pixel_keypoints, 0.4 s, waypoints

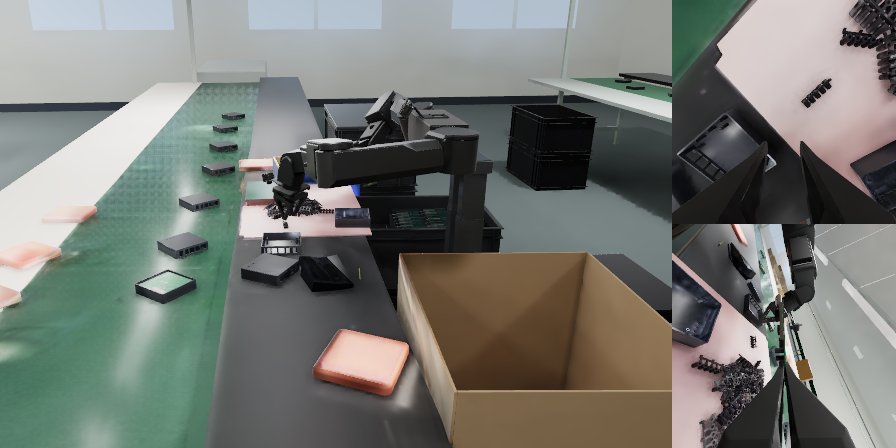R -11 -197 1975, -49 34 -80, -31 -93 -20, 2. L -140 -29 1773, -13 88 45, 57 -31 76, 37. Camera 650, 0 -94 -34

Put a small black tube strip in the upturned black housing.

R516399500499415499498410500 L453426513459477512441484515
